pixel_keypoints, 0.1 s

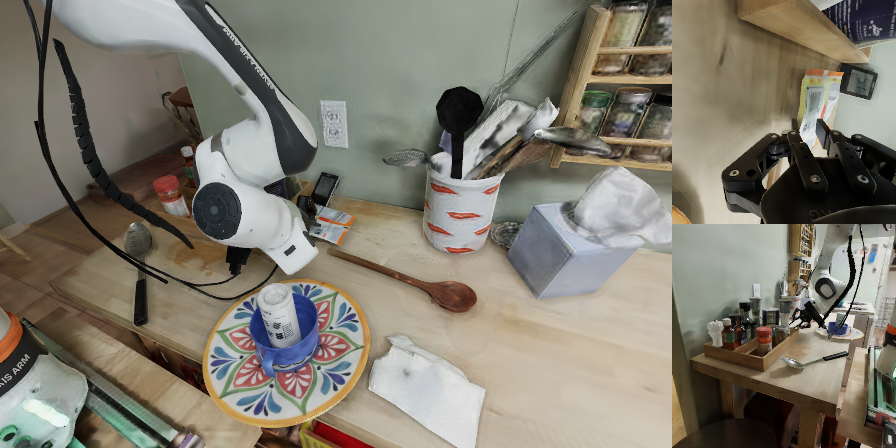R -49 18 733, 29 10 95, 15 -99 6, 28. Camera 469, -8 -81 -58

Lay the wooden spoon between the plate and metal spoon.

R451502466473524472476496472
